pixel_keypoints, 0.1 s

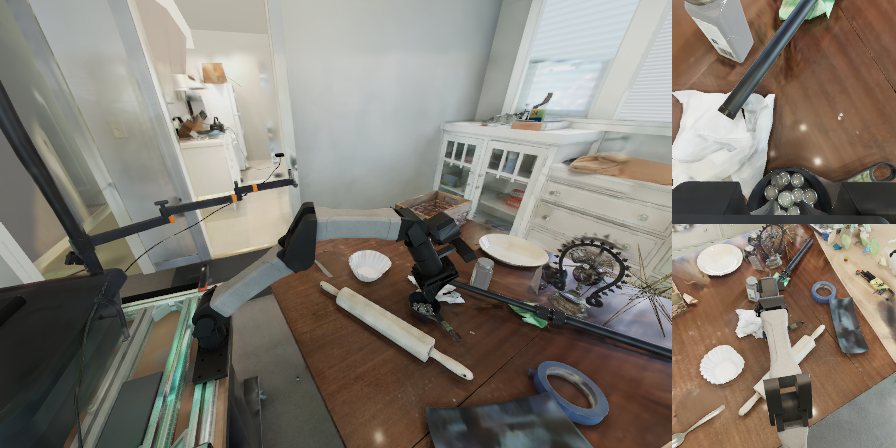R 254 199 655, 53 73 43, 6 47 -88, 23. Camera 555, -3 -88 -47

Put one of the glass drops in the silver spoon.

R574571514586603518593623507
